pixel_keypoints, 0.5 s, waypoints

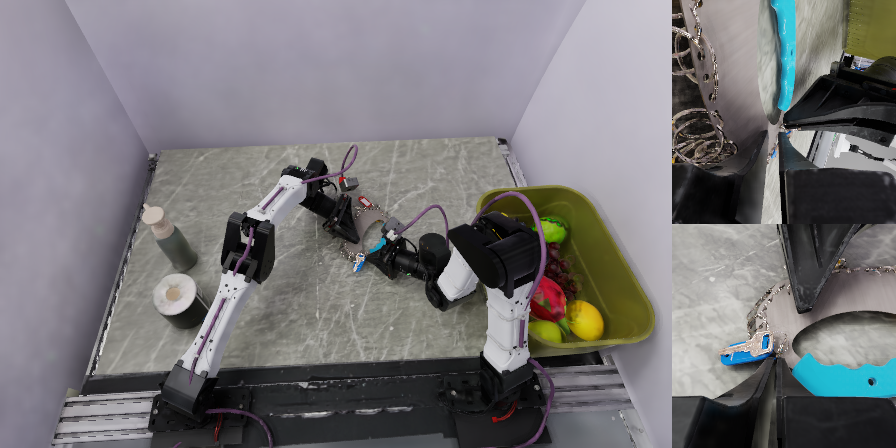R 89 86 980, -81 -27 52, 54 -69 48, 3. L 51 35 1010, 86 48 19, 37 -32 -87, 10. Camera 881, -2 -57 -82

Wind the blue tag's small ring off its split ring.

R576573499532553500535546496 L478491490520522480515530486
